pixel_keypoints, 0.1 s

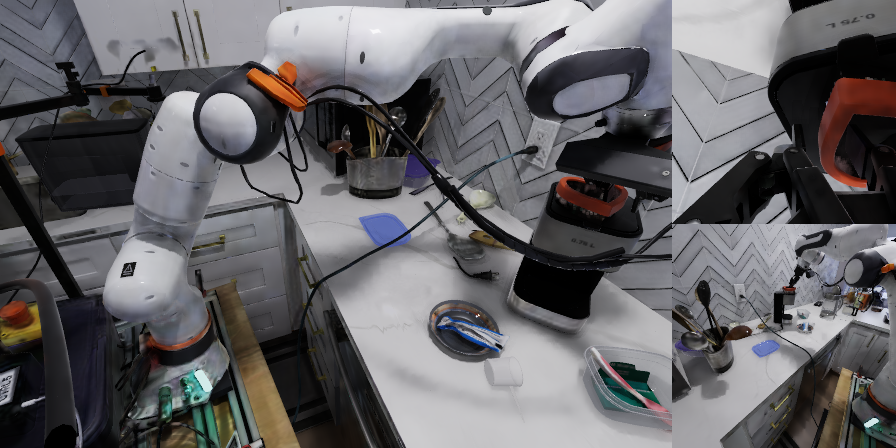R 470 -38 541, 43 59 68, -61 -37 70, 36. Camera 572, -2 -82 -57

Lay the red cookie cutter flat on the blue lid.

R796383502805473499761455505
